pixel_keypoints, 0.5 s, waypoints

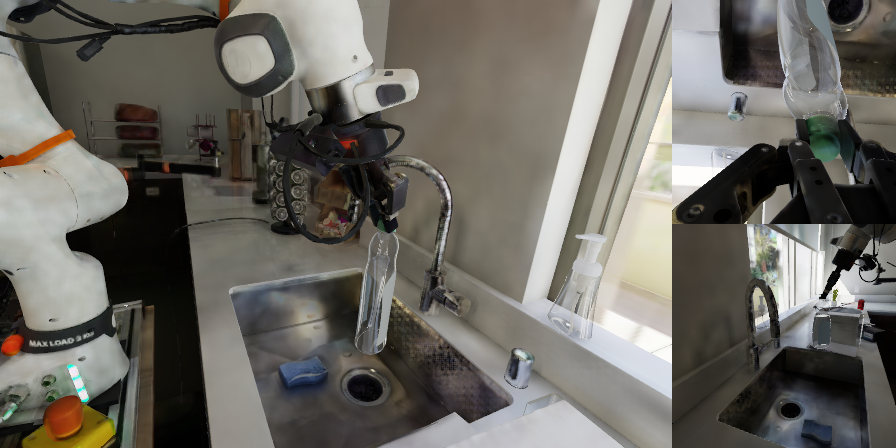R 74 -5 505, 33 80 51, -50 -31 81, 28. Camera 455, 6 -95 -31

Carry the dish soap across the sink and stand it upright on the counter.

R436371787463452800457449744
